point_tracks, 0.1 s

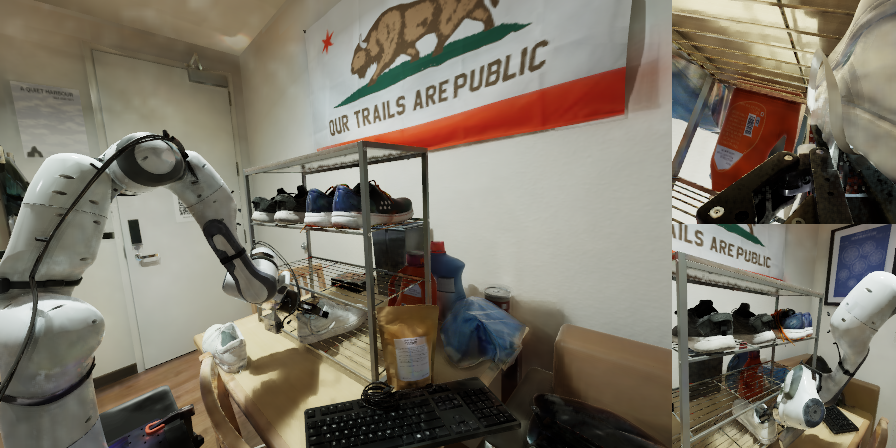R -41 309 922, 84 42 34, -46 23 86, 9. Camera 527, -7 -99 -12
0: (292.6, 303.0, 0.881)
1: (325.8, 314.7, 0.909)
2: (322.2, 314.2, 0.934)

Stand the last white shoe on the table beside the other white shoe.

0: (286.1, 300.4, 0.871)
1: (319.4, 312.2, 0.903)
2: (317.0, 311.9, 0.920)
